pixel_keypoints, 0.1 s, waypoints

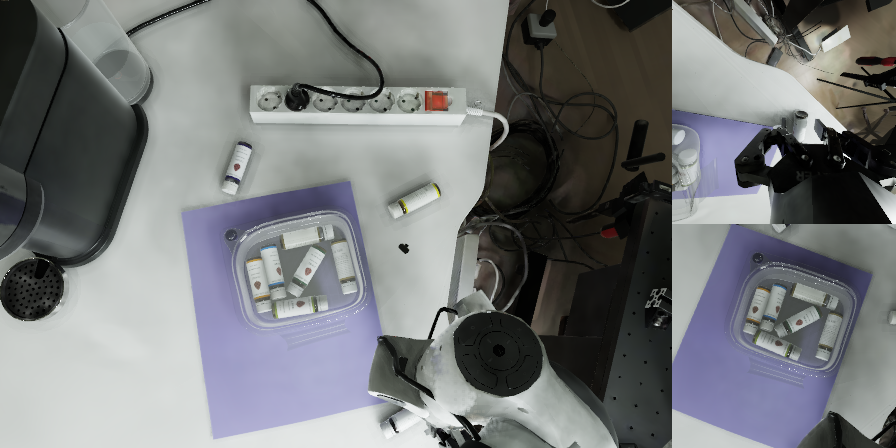R 115 251 741, -4 44 90, 48 80 -37, 56. Camera 798, 0 -20 -98

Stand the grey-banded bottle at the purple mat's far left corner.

R603753500570737500600814499
